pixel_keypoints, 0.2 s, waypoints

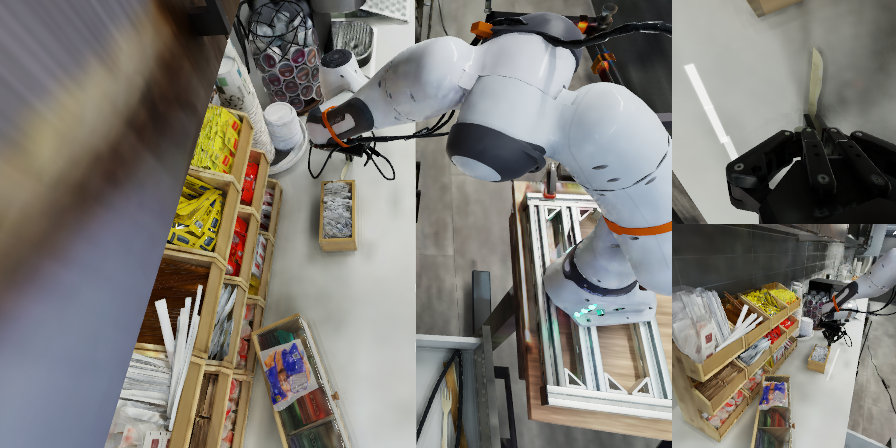R 40 -194 1135, 12 45 88, -93 -26 26, 8. Camera 932, -12 -45 -88

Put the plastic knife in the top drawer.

R508341466515387469509385468
